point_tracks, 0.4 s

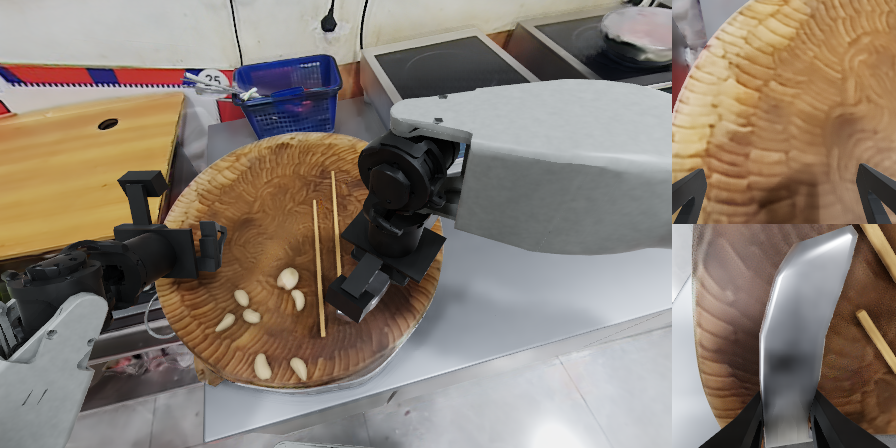R 69 66 423, 4 57 82, -81 -47 37, 28. L -219 16 473, 11 -26 96, 99 0 -11, 89. Camera 555, -6 -58 -81
0: (396.5, 220.9, 0.325)
1: (401.1, 280.4, 0.415)
2: (371.2, 262.4, 0.432)
10: (137.7, 263.4, 0.358)
11: (228.0, 234.1, 0.467)
12: (161.9, 233.9, 0.479)

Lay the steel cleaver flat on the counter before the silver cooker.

0: (399.5, 218.1, 0.324)
1: (394.4, 271.8, 0.419)
2: (381.9, 264.2, 0.427)
10: (139.6, 262.6, 0.356)
11: (229.8, 233.4, 0.465)
12: (163.4, 233.2, 0.477)
